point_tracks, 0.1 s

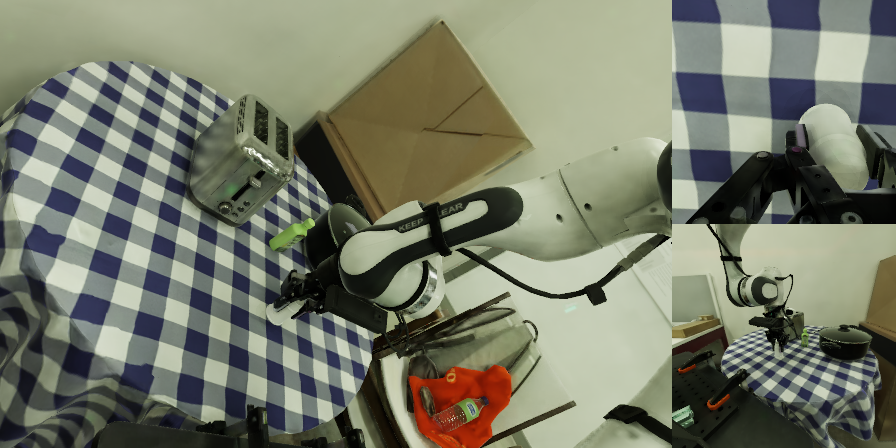R -95 164 864, -73 53 44, -68 -44 -59, 41. Camera 601, 73 -52 -44
0: (331.9, 279.8, 0.811)
1: (298.3, 314.3, 0.881)
2: (275.0, 303.9, 0.846)

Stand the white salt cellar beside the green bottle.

0: (334.0, 279.6, 0.806)
1: (292.3, 310.9, 0.864)
2: (284.4, 307.3, 0.852)
